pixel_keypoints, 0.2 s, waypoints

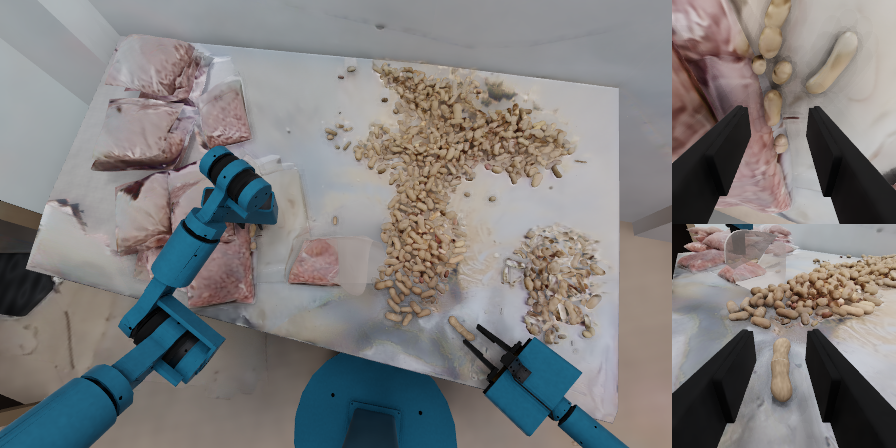R 282 230 625, -61 -53 58, 71 -69 12, 33. L -209 -1 770, -7 32 94, 100 5 6, 39. Camera 751, -14 -31 -94

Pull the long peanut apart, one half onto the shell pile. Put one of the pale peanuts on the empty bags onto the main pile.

R695743516628686515647654515 L406474503426501502406499503
